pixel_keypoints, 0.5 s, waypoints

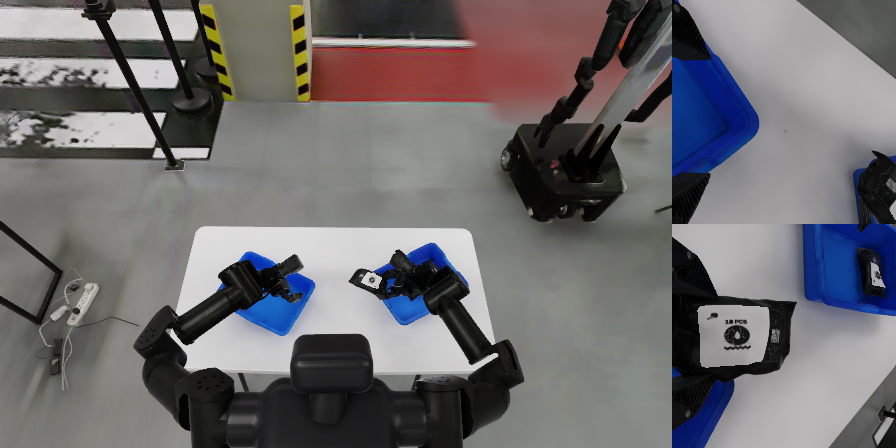R 152 221 1420, -62 20 76, 45 -70 55, 66. L -147 212 1407, 36 17 92, 48 81 -34, 94. Camera 1431, 0 -57 -82

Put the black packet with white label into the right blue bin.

R585600506557599519565591503 L420592510442602522421574507
